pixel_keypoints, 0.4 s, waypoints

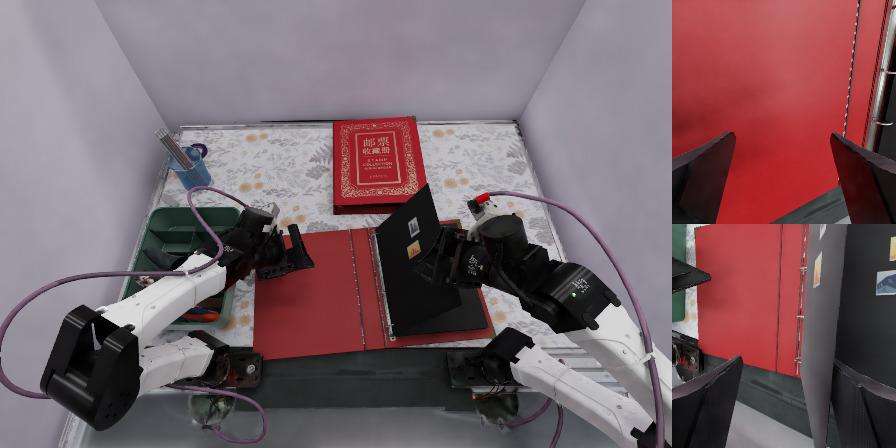R 188 84 691, -45 -17 88, 87 14 47, 65. L -97 100 847, 43 3 90, 87 -30 -40, 80. Camera 852, -2 -52 -86

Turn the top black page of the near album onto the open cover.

R646586496584547500614553494 L459537398511494379479526414
